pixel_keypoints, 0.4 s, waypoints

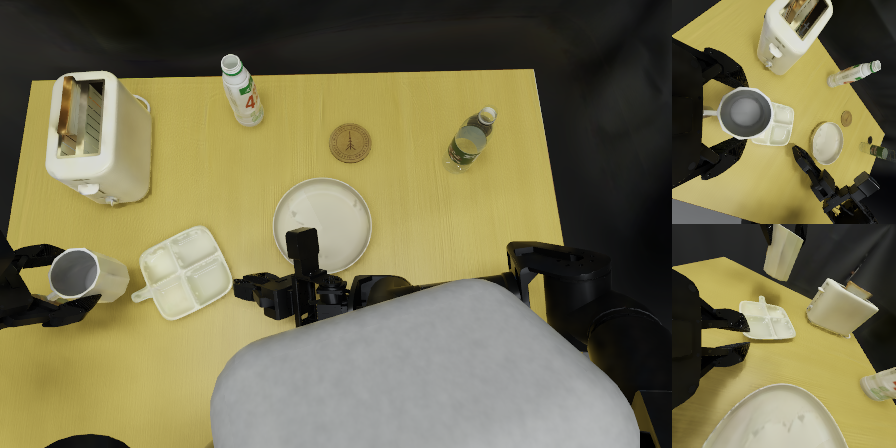R -187 114 841, -72 -10 69, 69 -20 70, 19. L -422 89 718, 39 -8 92, 63 75 -20, 80. Camera 891, 0 -25 -97

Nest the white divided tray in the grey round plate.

R434569526393572529411563532 L178602500263599506245558494
